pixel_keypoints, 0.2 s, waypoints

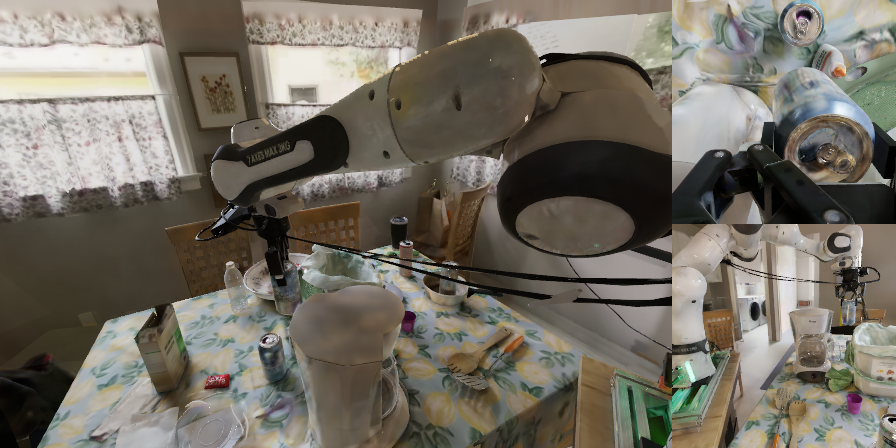R -124 121 650, 12 92 38, -5 -38 92, 66. Camera 663, -7 -93 -36

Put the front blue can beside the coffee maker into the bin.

R451467541460546544461525530
